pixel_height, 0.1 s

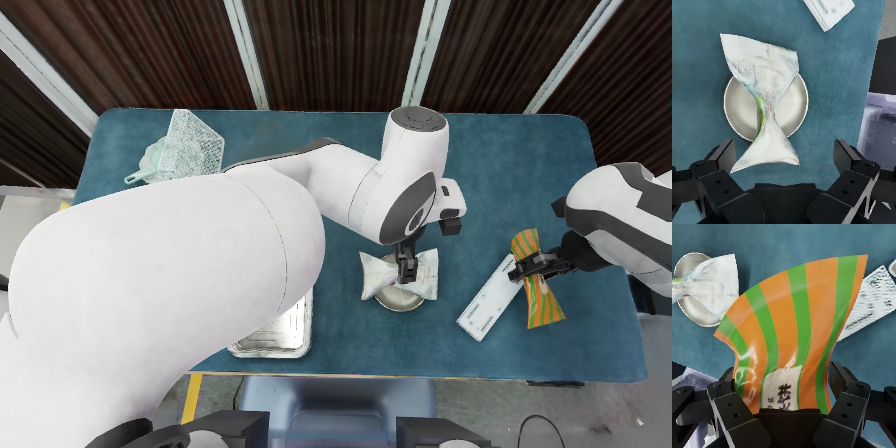R 365 679 161, -32 94 -14, 93 34 13, 71. L 119 684 193, 6 96 -28, 8 -29 -95, 85. Camera 831, 0 93 36, 100 0 0

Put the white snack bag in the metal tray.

R540276143493494498499 L402254133501503504499
